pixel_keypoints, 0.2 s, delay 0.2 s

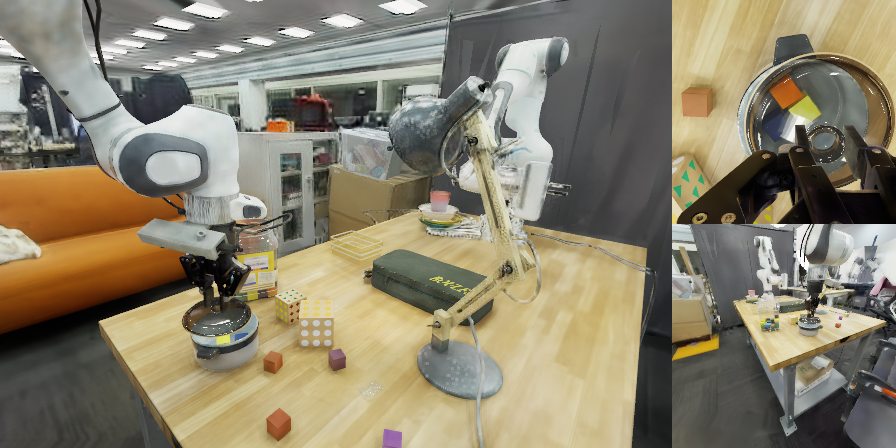R -224 148 621, -8 94 32, -94 -18 28, 30. Camera 440, 1 -96 -29

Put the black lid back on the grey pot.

R385541515392629521383626507
